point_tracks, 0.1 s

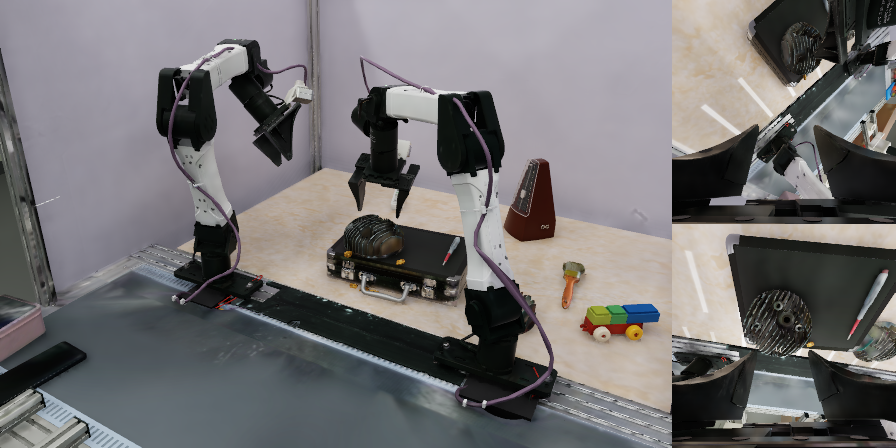R 96 -37 1272, 7 75 66, 94 18 -30, 83. L -116 -153 1304, 65 73 21, 36 -5 -93, 84. Camera 670, 0 -91 -42
0: (379.0, 162.2, 1.193)
1: (357.8, 203.1, 1.288)
2: (402.7, 211.3, 1.257)
10: (247.7, 114.8, 1.279)
11: (291.2, 151.8, 1.256)
12: (278.2, 159.4, 1.353)

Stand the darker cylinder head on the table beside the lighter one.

0: (377.3, 159.2, 1.199)
1: (355.9, 197.6, 1.298)
2: (400.4, 207.0, 1.268)
10: (247.7, 114.8, 1.279)
11: (291.2, 151.8, 1.256)
12: (278.3, 159.3, 1.353)
